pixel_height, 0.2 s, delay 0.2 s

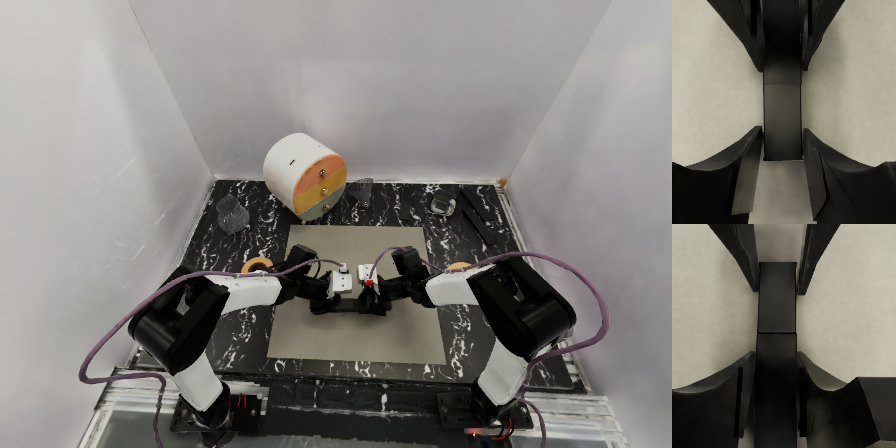R 48 793 340, -88 47 -1, -1 0 100, 34. L -17 785 340, 79 61 1, 0 2 -100, 33. Camera 817, -2 78 62, 100 3 0

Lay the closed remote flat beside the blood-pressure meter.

R361304024500500500484 L338303031500500500515
